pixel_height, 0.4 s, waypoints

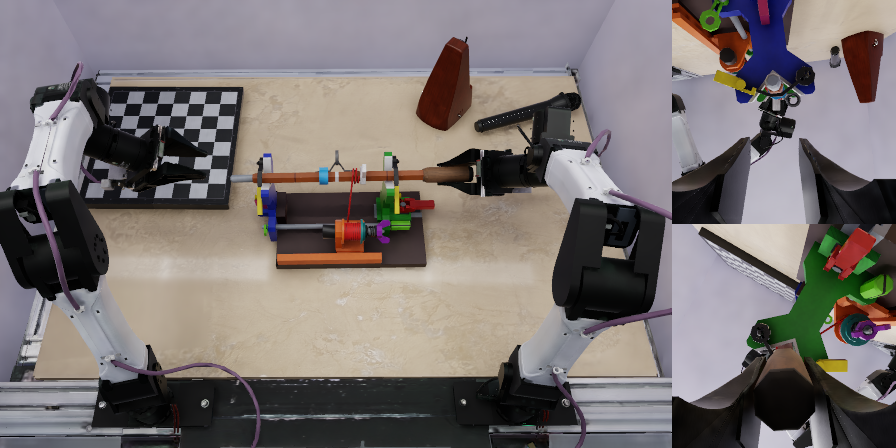R 193 819 543, -69 63 35, 1 50 -87, 29. L -247 767 528, 70 71 8, 0 -11 99, 35. Camera 957, -1 88 48, 100 1 0

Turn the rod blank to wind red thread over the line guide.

R445177137483500502489 L197166191500500500501
